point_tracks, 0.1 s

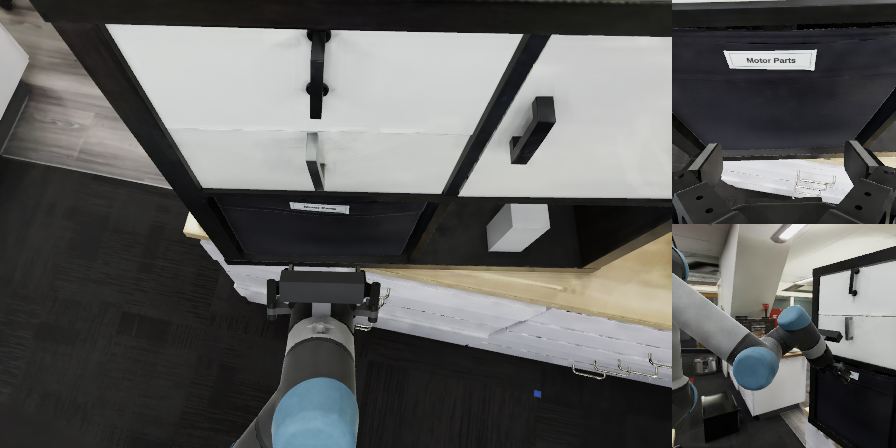R -16 69 719, 1 -41 91, 100 3 0, 85. Camera 1051, 1 -34 -94
0: (321.8, 324.2, 0.610)
1: (286.8, 272.4, 0.719)
2: (362.2, 274.4, 0.719)

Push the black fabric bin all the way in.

0: (321.8, 325.8, 0.609)
1: (286.8, 273.7, 0.718)
2: (362.4, 275.8, 0.718)
